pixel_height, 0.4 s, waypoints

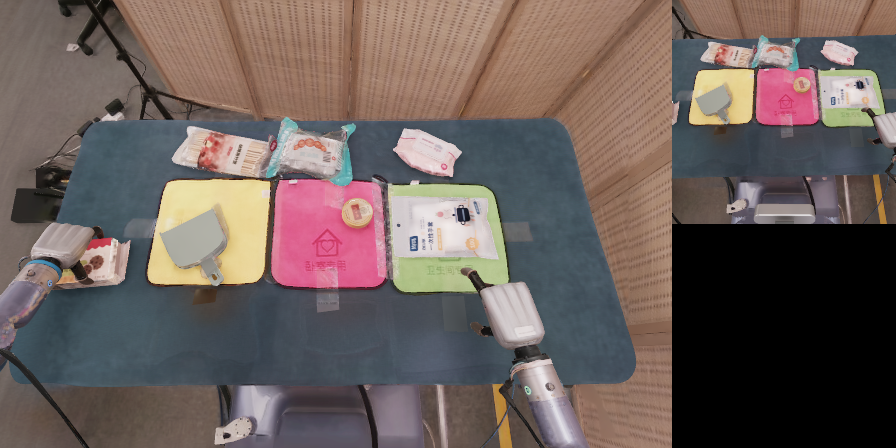R 274 686 111, -56 79 25, -23 -43 87, 98, tips -44 65 134, -52 153 134, -59 80 103, -62 71 73, -74 69 56. L -556 781 217, 6 100 -3, -8 3 100, 96, tips 4 61 143, 14 147 150, 30 78 108, 41 74 87, 54 72 71. Camera 829, 1 93 36, 100 -1 0

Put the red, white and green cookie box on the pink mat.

R471298143500500500505t500501500i500499500r500500500 L095260042504500500506t500500500i500500500
